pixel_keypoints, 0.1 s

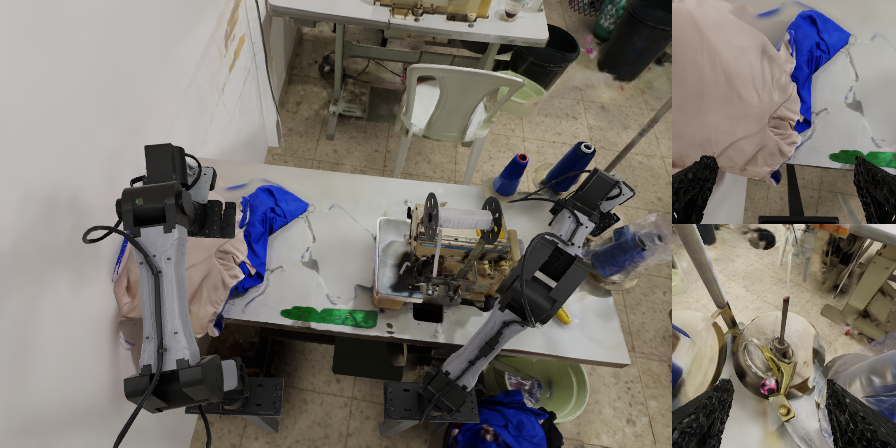R 657 -32 1009, 73 -2 68, 46 76 -46, 64. L -254 -3 790, -1 9 100, 100 3 1, 94. Camera 988, 3 -52 -85

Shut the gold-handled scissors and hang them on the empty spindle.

R748466454749447461776489457 L350488500
